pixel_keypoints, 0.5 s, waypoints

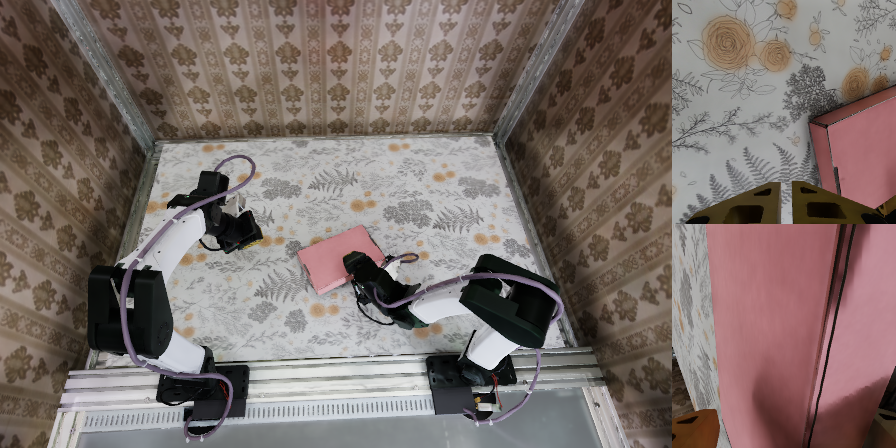R 43 117 976, -41 -31 86, 32 83 45, 59. L -197 38 932, 42 27 86, 84 -48 -26, 0. Camera 935, 1 -52 -86

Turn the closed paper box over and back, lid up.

R540593489513550503525592492 L389504500425520501418526501
